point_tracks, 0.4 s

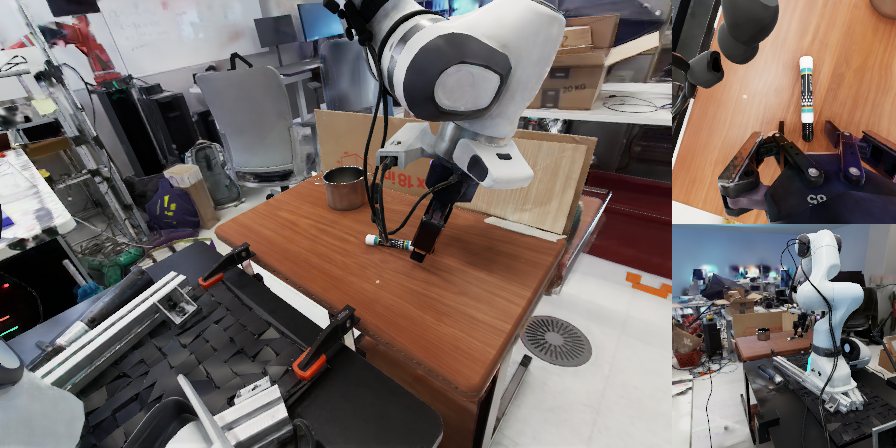R 145 36 550, -18 76 62, 43 -51 74, 60. Camera 355, -13 -84 -53
0: (450.0, 186.4, 0.475)
1: (415.9, 259.7, 0.520)
2: (427.2, 233.0, 0.579)

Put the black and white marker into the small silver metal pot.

0: (449.1, 186.3, 0.477)
1: (417.3, 259.8, 0.523)
2: (428.1, 232.6, 0.582)
